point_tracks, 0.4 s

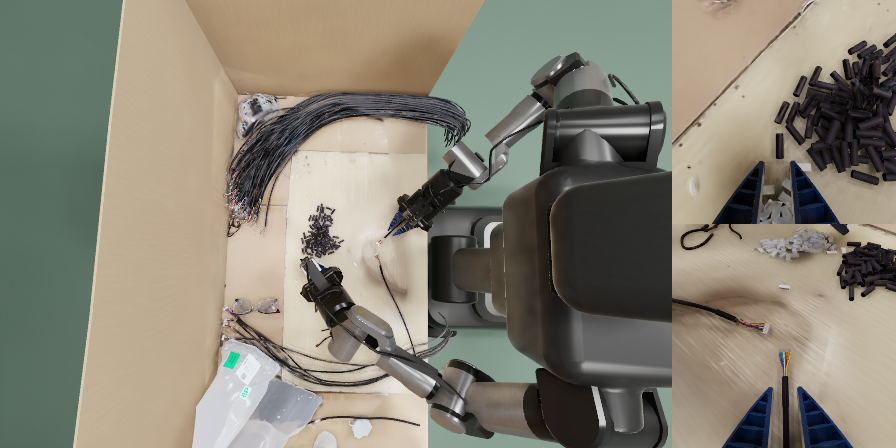R 172 18 1070, -60 61 52, -68 -73 6, 17. L -69 127 1055, -41 -46 79, 80 -59 7, 17. Camera 1096, 1 -10 -100
0: (423.0, 204.4, 1.009)
1: (398.0, 234.6, 1.069)
2: (389.4, 225.5, 1.072)
10: (328.5, 292.2, 0.961)
11: (317.6, 263.4, 1.057)
12: (307.3, 271.0, 1.054)

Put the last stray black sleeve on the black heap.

0: (423.0, 204.4, 1.009)
1: (398.0, 234.5, 1.069)
2: (389.5, 225.6, 1.072)
10: (327.4, 290.7, 0.966)
11: (316.4, 262.4, 1.062)
12: (306.7, 269.6, 1.059)
